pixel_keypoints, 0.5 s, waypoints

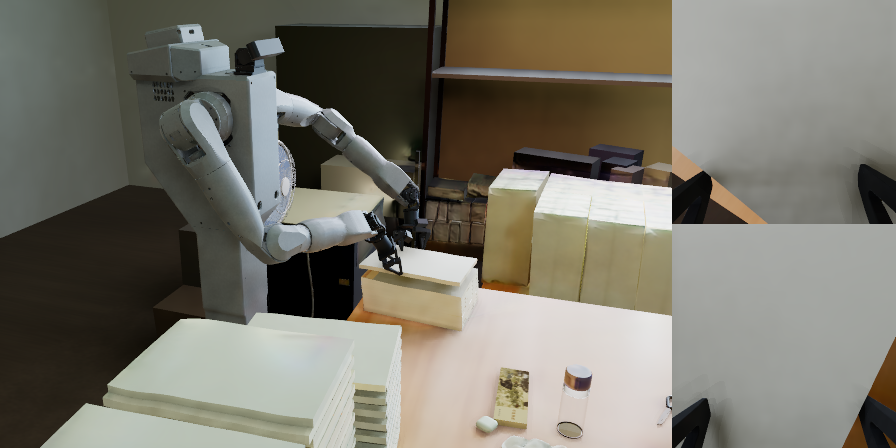R 223 151 2237, 53 72 45, 6 49 -87, 90. L 300 96 2417, 2 99 -16, -95 -3 -32, 90. Camera 1098, 0 -94 -34

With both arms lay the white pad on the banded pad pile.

R547524509561544508565569515 L578502488565545485589549481
